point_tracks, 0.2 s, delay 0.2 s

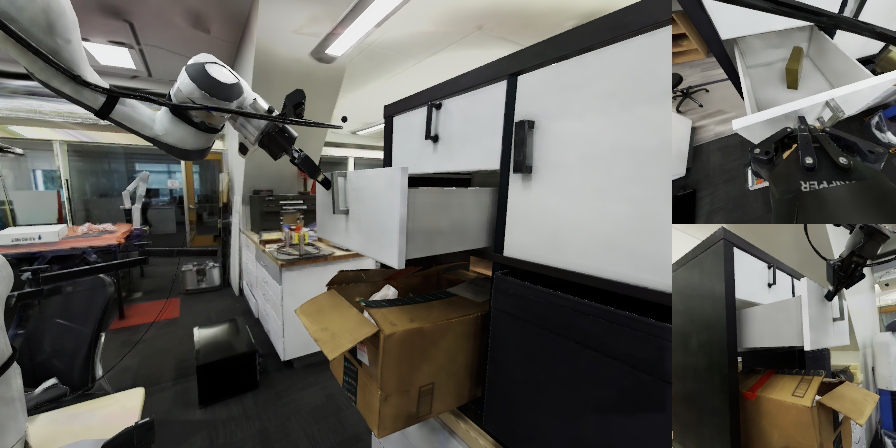R -20 -90 625, 74 64 20, 14 15 -98, 0. Camera 533, 0 -99 -14
0: (285.4, 146.8, 0.601)
1: (326.6, 184.0, 0.635)
2: (327.5, 184.1, 0.615)

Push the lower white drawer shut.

0: (303.1, 145.8, 0.618)
1: (342.4, 181.8, 0.653)
2: (343.8, 181.8, 0.633)
